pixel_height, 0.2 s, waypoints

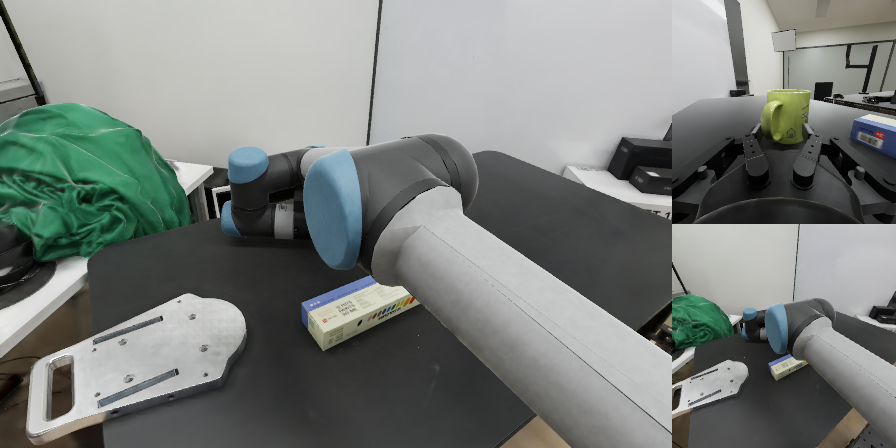R 81 435 675, 100 4 4, 4 0 -100, 60. Camera 475, 2 54 84, 100 -4 0

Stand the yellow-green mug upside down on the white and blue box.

R364225042500500501499
